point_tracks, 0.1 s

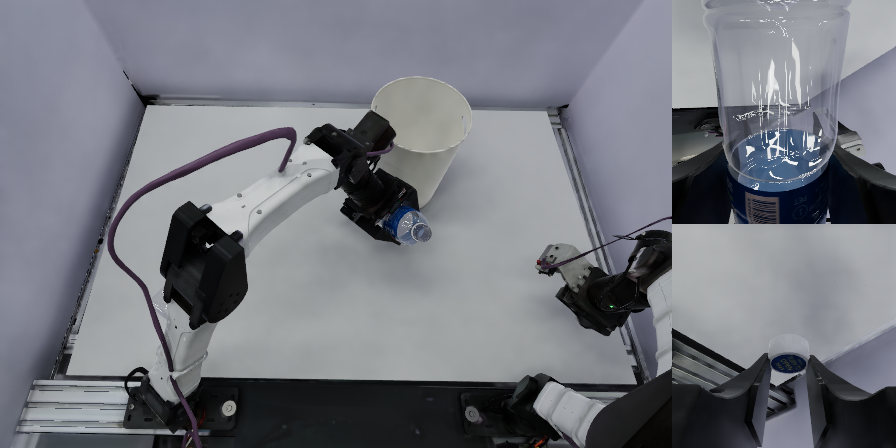R 469 170 721, -4 32 95, 65 -71 26, 28. L 128 4 730, 52 46 72, 65 -76 0, 56. Camera 799, 1 -47 -88
0: (637.4, 308.1, 0.607)
1: (581.3, 325.5, 0.714)
2: (593.8, 305.4, 0.727)
10: (375.2, 193.8, 0.644)
11: (416.9, 211.1, 0.731)
12: (390.7, 241.6, 0.730)

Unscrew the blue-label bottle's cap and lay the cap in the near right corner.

0: (625.2, 316.2, 0.642)
1: (572.8, 325.2, 0.752)
2: (577.5, 317.2, 0.758)
10: (375.2, 193.8, 0.644)
11: (409.9, 219.3, 0.730)
12: (397.8, 233.4, 0.730)
